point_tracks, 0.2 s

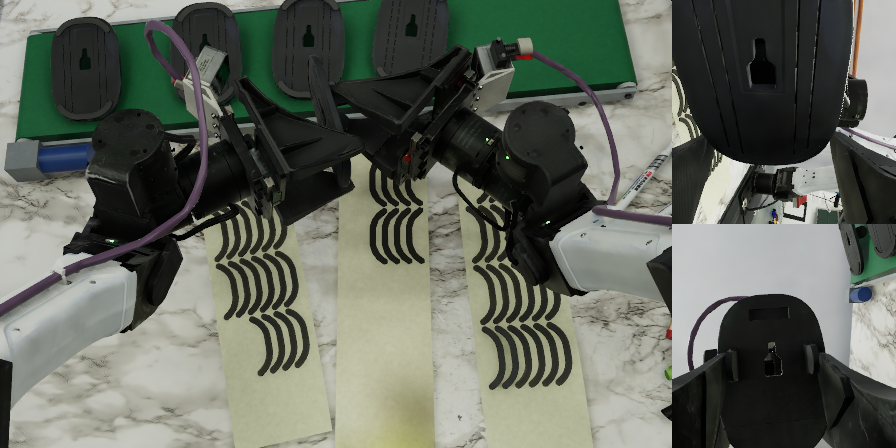R 17 -112 776, -77 -58 25, 1 38 92, 66. L 3 -58 753, 88 -42 24, 10 -34 -94, 86. Camera 852, -9 -38 -92
0: (455.4, 178.2, 0.745)
1: (354.3, 83.3, 0.736)
2: (353.7, 129.6, 0.815)
10: (222.5, 215.4, 0.724)
11: (345.7, 137.2, 0.703)
12: (334.3, 183.8, 0.803)

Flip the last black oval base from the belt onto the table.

0: (455.4, 178.2, 0.745)
1: (354.2, 87.8, 0.743)
2: (353.7, 126.0, 0.808)
10: (218.5, 214.3, 0.725)
11: (341.7, 136.0, 0.704)
12: (330.9, 185.0, 0.804)
